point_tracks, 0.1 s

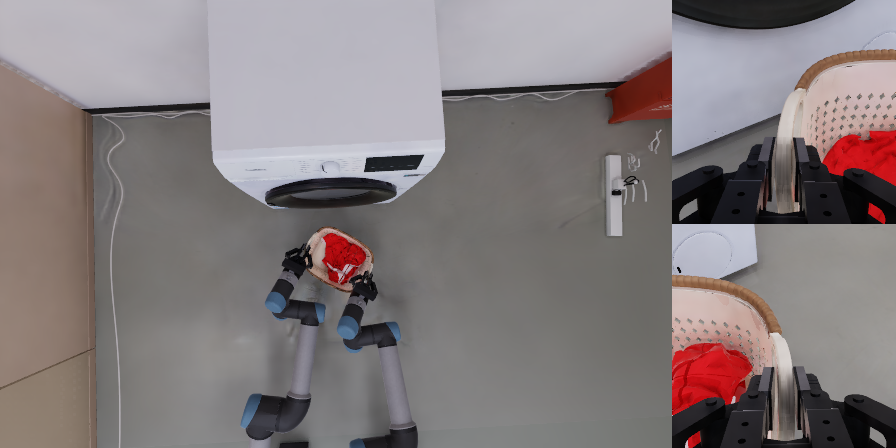R 137 222 1370, 34 -57 75, 88 48 -4, 12. L -131 105 1378, 35 -69 63, 90 43 -3, 11. Camera 1649, 0 -7 -100
0: (359.9, 296.1, 1.279)
1: (364.6, 273.8, 1.370)
2: (371.1, 277.4, 1.369)
10: (293.7, 269.9, 1.303)
11: (309.0, 249.8, 1.378)
12: (302.7, 246.7, 1.379)

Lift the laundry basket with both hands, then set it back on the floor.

0: (357.7, 291.6, 1.331)
1: (363.5, 271.0, 1.421)
2: (367.4, 273.2, 1.421)
10: (294.2, 266.6, 1.352)
11: (308.0, 246.8, 1.427)
12: (303.9, 244.9, 1.428)
